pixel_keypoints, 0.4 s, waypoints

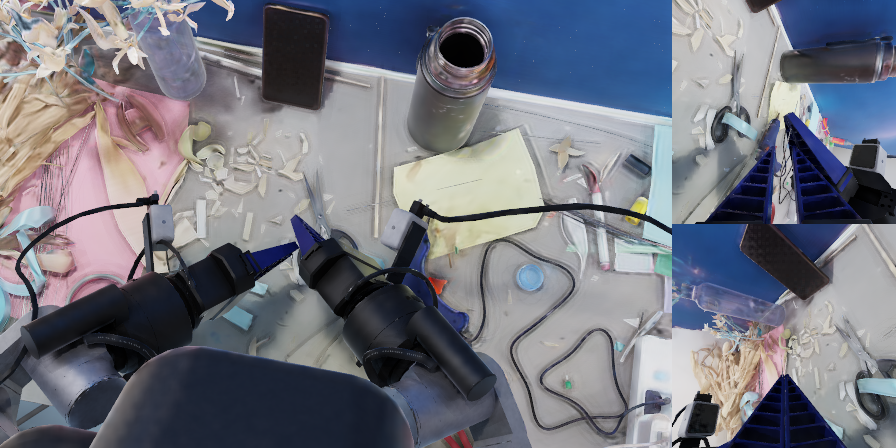R -42 -2 1063, -49 -66 57, 53 29 80, 3. L -57 30 1054, 72 -42 55, 41 -39 -83, 19. Camera 1151, 0 -22 -98

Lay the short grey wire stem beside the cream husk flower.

R516607500460493502469500498 L332642474427555473414574478
